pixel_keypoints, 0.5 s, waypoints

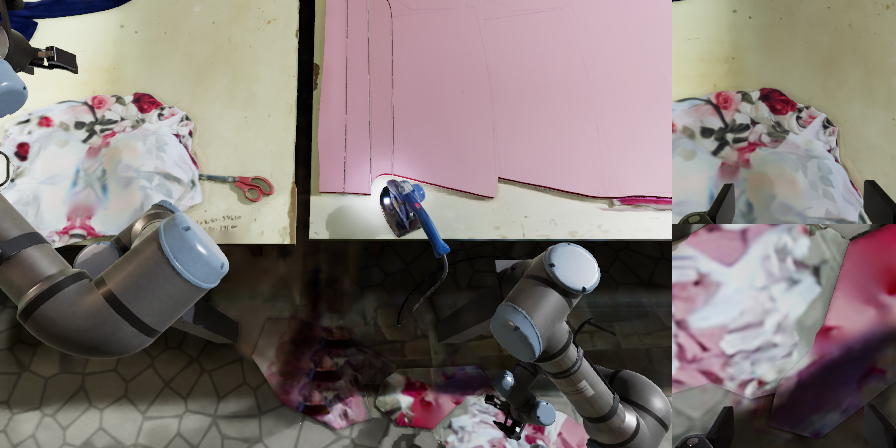R 619 707 1595, -13 35 93, -85 -53 8, 88. L -577 -318 851, 0 -11 99, 100 -1 0, 87. Camera 1979, -1 -37 -93

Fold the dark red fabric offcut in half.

R675740613668758600650730604
